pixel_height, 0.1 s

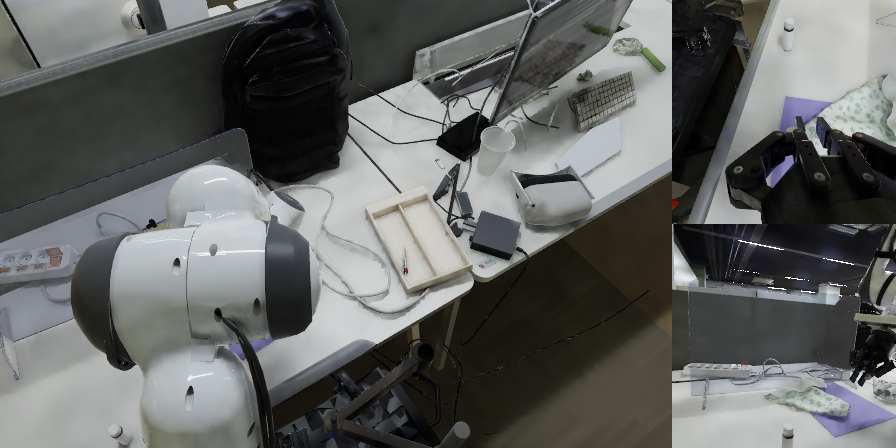R -258 950 426, -51 75 -42, -67 -4 74, 23. Camera 1078, 0 80 60, 100 0 0

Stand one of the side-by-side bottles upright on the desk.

R244297148515500482501
